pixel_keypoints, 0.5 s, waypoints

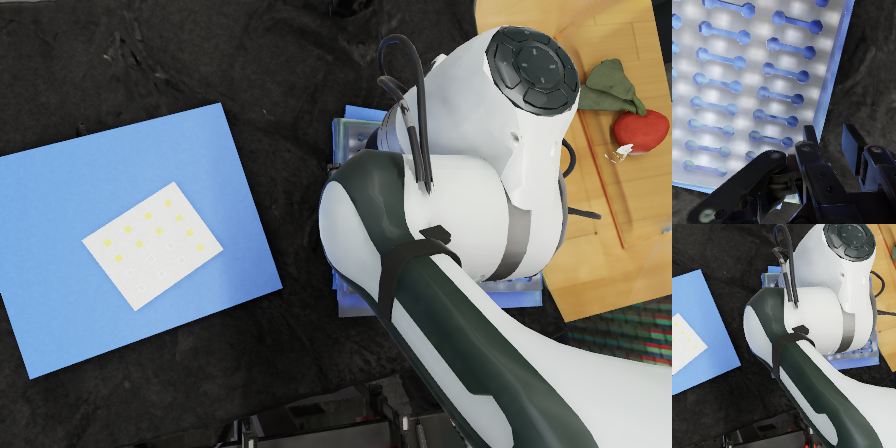R 31 -54 651, -29 11 95, -93 22 -31, 21. Camera 720, 26 -8 -96

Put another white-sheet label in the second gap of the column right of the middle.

R363501430379498445347528444
